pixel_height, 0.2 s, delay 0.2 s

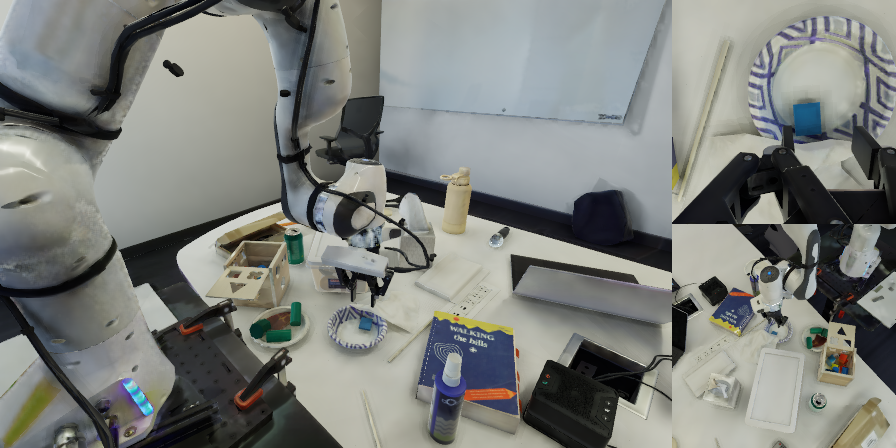R 52 517 638, -1 100 0, -91 0 41, 47. Camera 626, -1 44 90, 100 3 0

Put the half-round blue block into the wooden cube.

R365300104500500500499
